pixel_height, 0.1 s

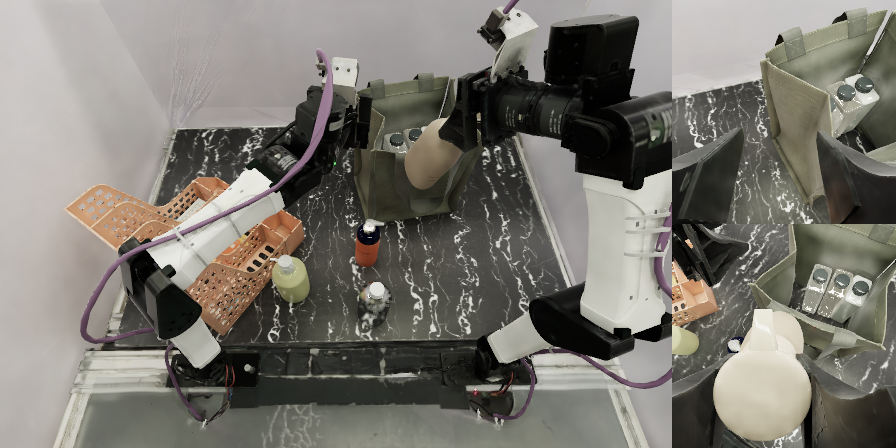R 179 394 416, -49 48 73, 84 4 53, 46. L 12 493 541, 28 18 94, 96 -3 -28, 57. Camera 846, -2 86 51, 100 2 0

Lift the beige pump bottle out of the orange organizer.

R474096492519509506455 L372109342496501497501
